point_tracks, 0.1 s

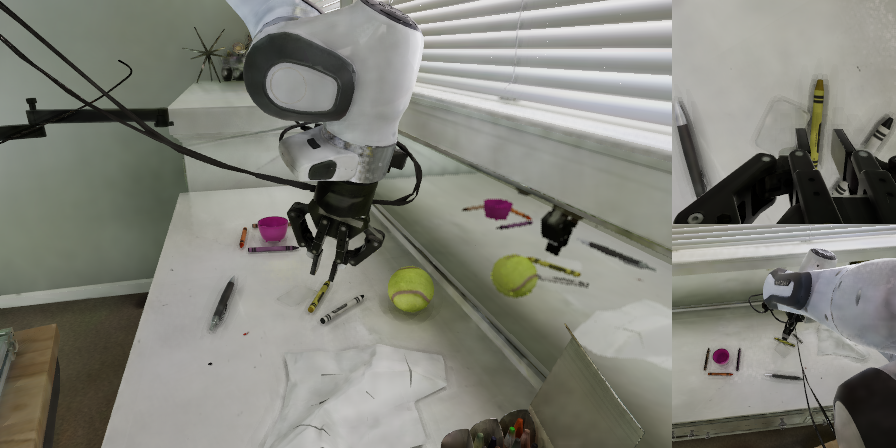R -16 63 630, -21 79 57, 94 33 -12, 24. Camera 344, 0 -93 -37
0: (342.9, 199.1, 0.561)
1: (310.4, 263.0, 0.632)
2: (338.9, 273.6, 0.627)

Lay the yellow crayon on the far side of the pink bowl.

0: (343.0, 209.1, 0.564)
1: (310.5, 271.3, 0.636)
2: (338.7, 281.9, 0.630)
